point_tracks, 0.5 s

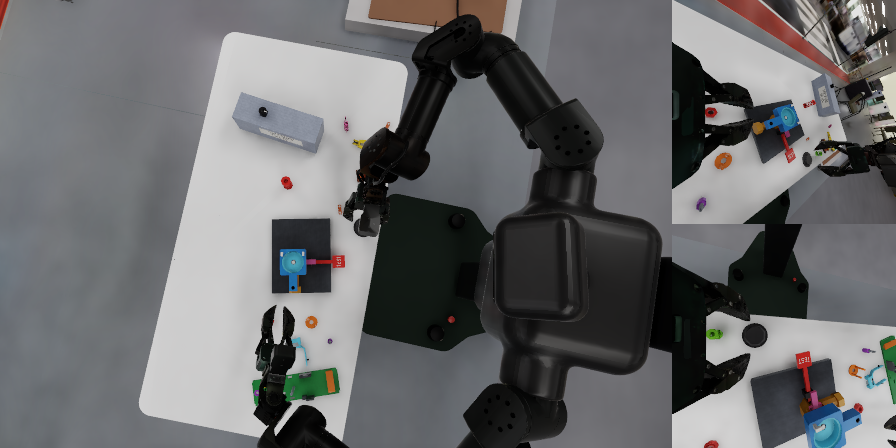R 82 -7 1161, -7 43 90, -99 -16 0, 65. L -151 231 1061, -2 -68 73, 94 23 24, 21. Camera 1193, 1 -11 -99
0: (369.8, 201.7, 1.053)
1: (378.2, 223.8, 1.161)
2: (349.6, 219.2, 1.161)
10: (275.3, 351.2, 0.973)
11: (287.0, 311.5, 1.066)
12: (272.0, 308.8, 1.056)

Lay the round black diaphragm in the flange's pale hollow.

0: (369.7, 205.7, 1.072)
1: (378.0, 227.1, 1.180)
2: (350.1, 222.6, 1.180)
10: (275.4, 351.2, 0.973)
11: (287.2, 311.5, 1.066)
12: (271.9, 308.8, 1.056)
